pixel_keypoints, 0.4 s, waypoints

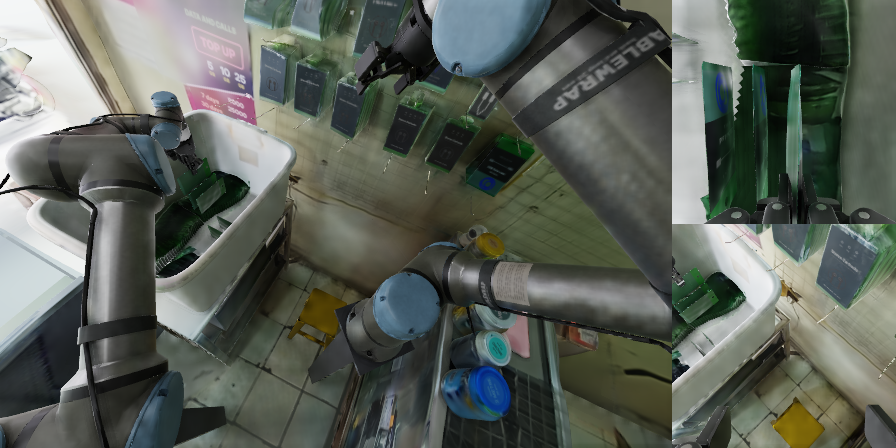R 85 -272 503, -36 13 92, 90 -21 38, 88. L -606 -224 1043, -18 59 79, -90 -42 11, 9. Camera 663, 19 -58 -80

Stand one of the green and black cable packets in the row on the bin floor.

L350375460357410463360413464
